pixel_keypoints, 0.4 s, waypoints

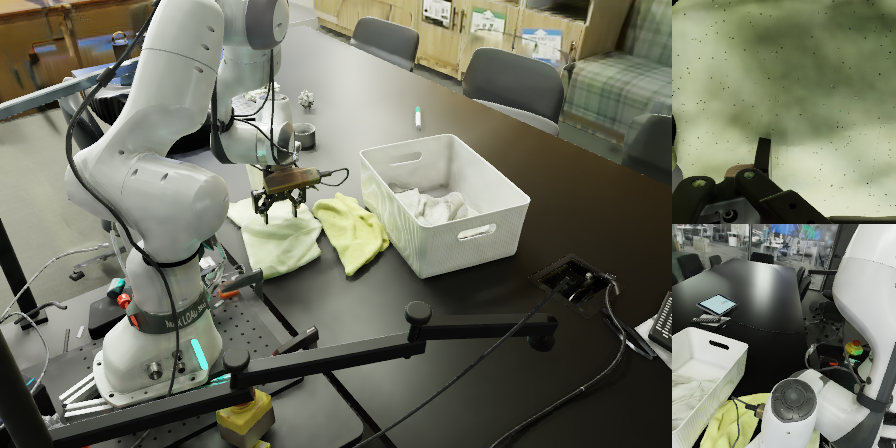R -148 -13 1490, -1 82 58, -91 23 -33, 76. Camera 879, 0 -82 -58

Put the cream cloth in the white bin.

R444436507455489502437496512
